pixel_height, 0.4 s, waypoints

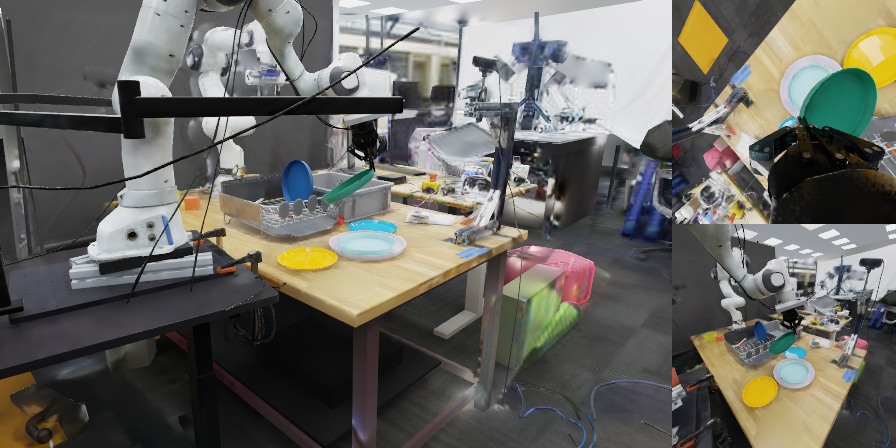R 113 227 1398, 24 97 -5, -97 24 -7, 3. Camera 476, 0 28 96, 100 0 0

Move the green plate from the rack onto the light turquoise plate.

R397217109512530545498
